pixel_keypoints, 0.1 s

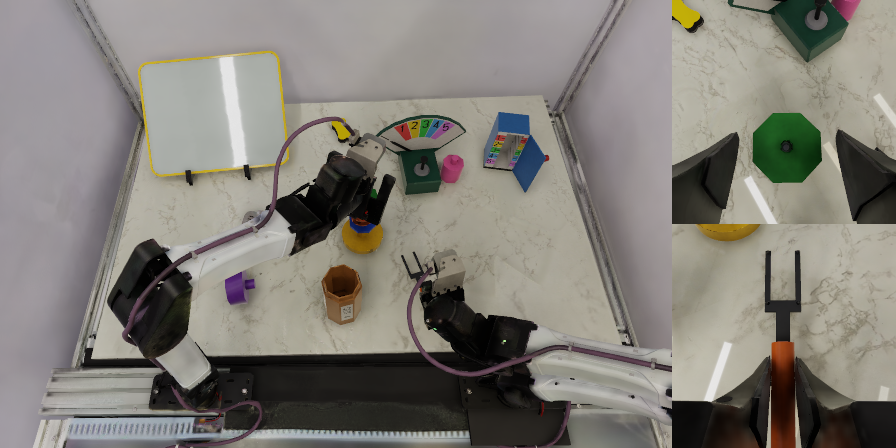R 188 145 941, -24 -46 86, 95 -27 12, 18. L 57 -66 928, 45 -42 78, 86 43 -27, 79. Camera 963, -3 -50 -87

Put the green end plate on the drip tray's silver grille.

R618664500587608501596604499 L501491511551472510506442512
